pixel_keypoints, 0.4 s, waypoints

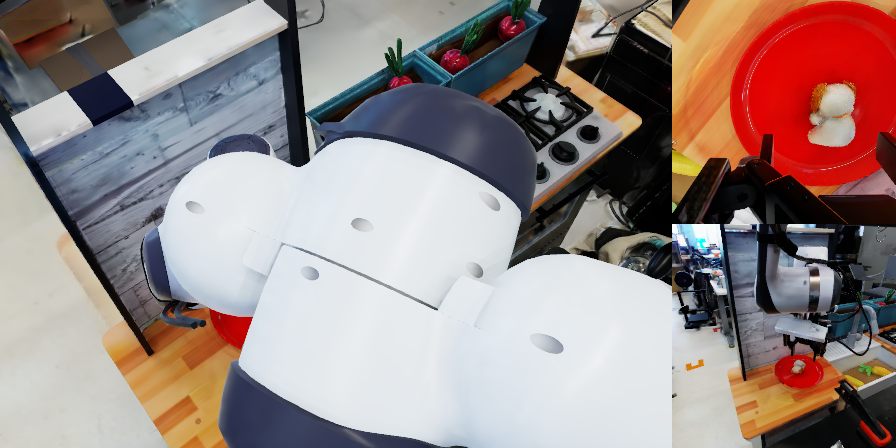R -105 93 969, 0 49 87, -99 -13 7, 76. Camera 1038, 0 -57 -83

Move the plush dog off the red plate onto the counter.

R416535498452593498396582497
